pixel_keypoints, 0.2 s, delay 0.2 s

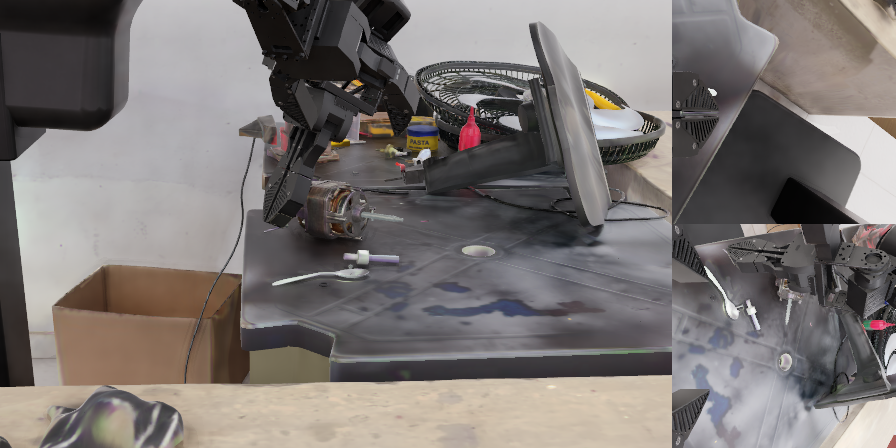R 23 -107 1002, 25 48 84, 93 10 -34, 96. L -79 -11 1210, -39 92 1, -57 -25 78, 4. Camera 428, 0 -95 -30

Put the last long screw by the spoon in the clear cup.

R493253500471350501573361499 L476276479436401477445405480
